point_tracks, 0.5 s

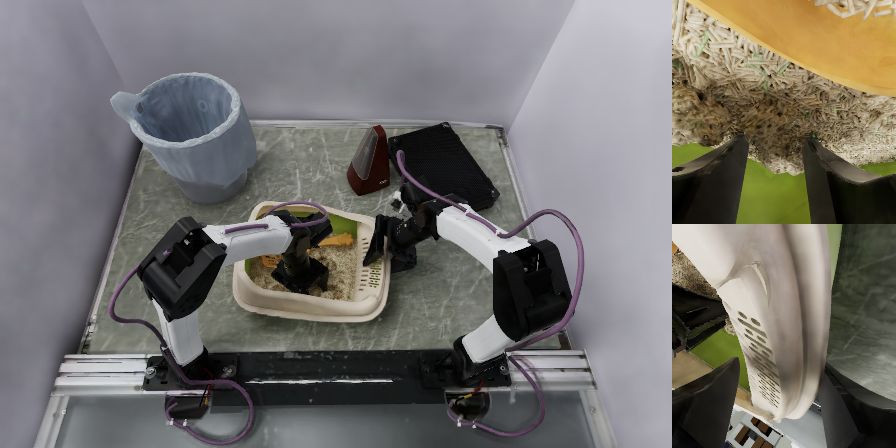R 100 96 949, -55 40 73, 83 35 43, 60. L -53 172 972, 7 60 80, 64 -64 42, 45. Camera 946, 2 -52 -86
0: (412.4, 246.0, 0.861)
1: (364.3, 259.1, 0.932)
2: (390.8, 269.3, 0.967)
10: (307.8, 269.4, 0.876)
11: (322.9, 285.1, 0.986)
12: (305.1, 304.1, 0.958)

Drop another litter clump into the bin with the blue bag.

0: (412.4, 246.1, 0.861)
1: (371.0, 261.8, 0.941)
2: (384.4, 267.0, 0.958)
10: (307.6, 270.9, 0.877)
11: (316.4, 293.0, 0.976)
12: (310.8, 298.8, 0.968)
